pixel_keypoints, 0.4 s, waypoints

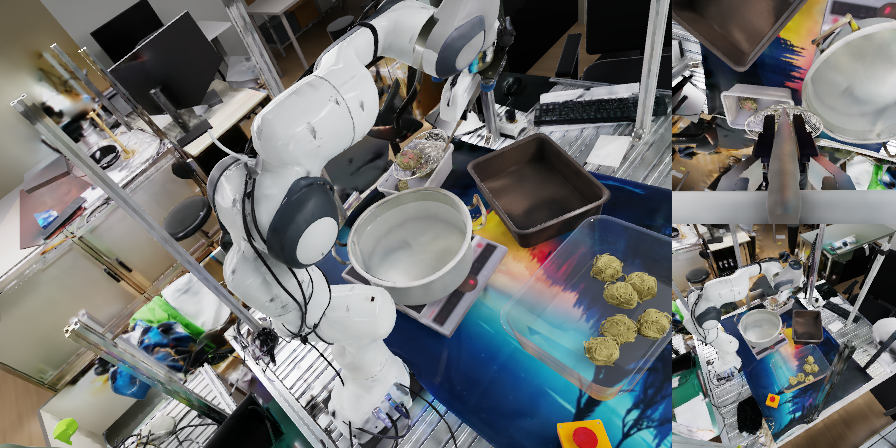R 287 -249 922, 23 45 86, -48 82 -31, 12. Camera 1006, -38 -65 -66

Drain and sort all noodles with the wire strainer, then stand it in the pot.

R624273590631318577627328585
